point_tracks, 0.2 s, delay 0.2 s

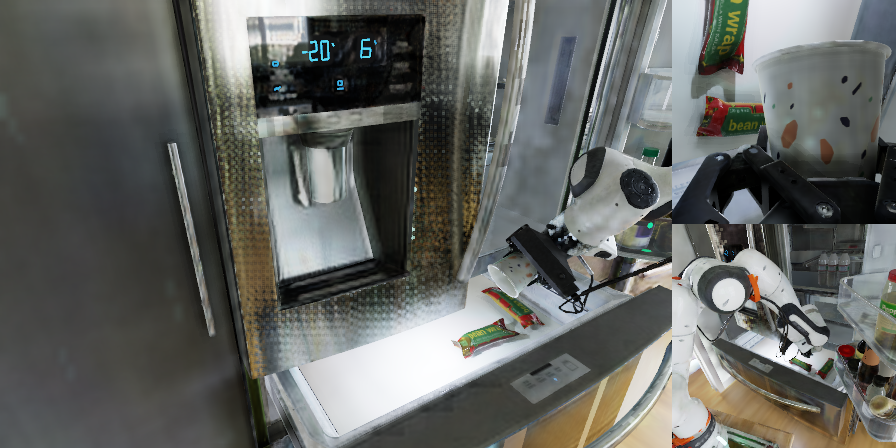R 430 107 939, -19 48 85, -53 -78 33, 75. Camera 500, -3 -90 -43
0: (551.7, 247.5, 0.836)
1: (532.5, 286.4, 0.923)
2: (505.2, 253.4, 0.954)

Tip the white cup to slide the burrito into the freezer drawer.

0: (556.6, 246.4, 0.815)
1: (528.9, 282.1, 0.910)
2: (515.2, 242.9, 0.941)
